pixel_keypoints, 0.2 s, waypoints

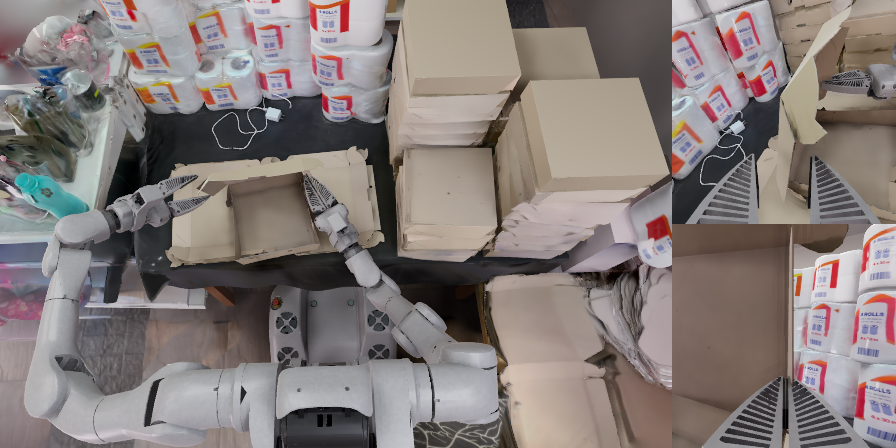R -83 -134 1342, -52 -84 16, 85 -52 5, 2. L -371 -96 1229, 62 -36 70, 52 85 -3, 55. Camera 1359, -1 -36 -93

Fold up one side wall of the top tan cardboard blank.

R493483499470434499474431499 L328464506374462506358423506
